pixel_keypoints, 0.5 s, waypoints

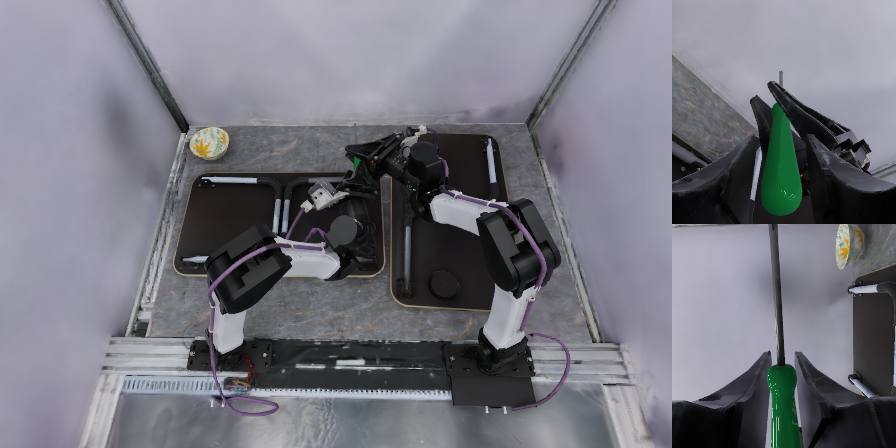R 40 -179 897, -72 -58 38, 5 51 86, 17. L 42 -124 858, -22 -92 33, 61 -39 -69, 37. Camera 944, -3 -47 -88

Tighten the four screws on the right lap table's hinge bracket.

R553431502515386508515395491 L530491500525413503511429497
